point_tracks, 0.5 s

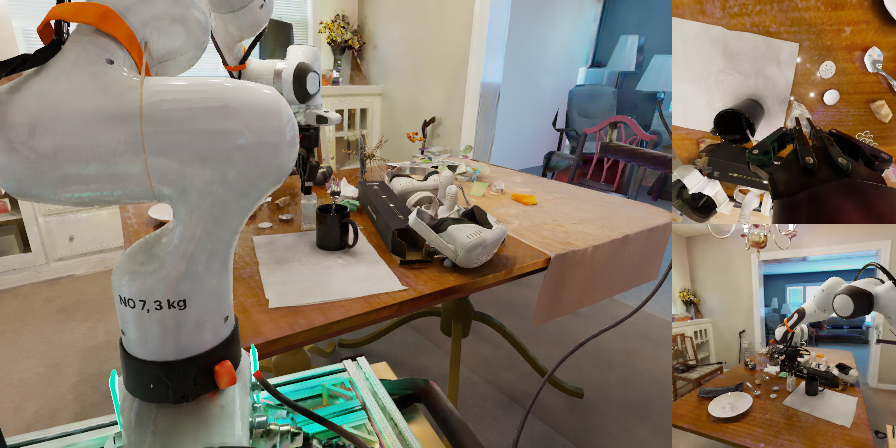R -79 -92 1093, -2 94 35, -40 -33 85, 15. Camera 416, 1 -94 -35
0: (305.8, 143.6, 1.051)
1: (308.4, 191.0, 1.078)
2: (303.9, 187.6, 1.108)

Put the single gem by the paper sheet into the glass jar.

0: (306.1, 142.8, 1.047)
1: (307.8, 189.6, 1.081)
2: (305.2, 187.7, 1.098)
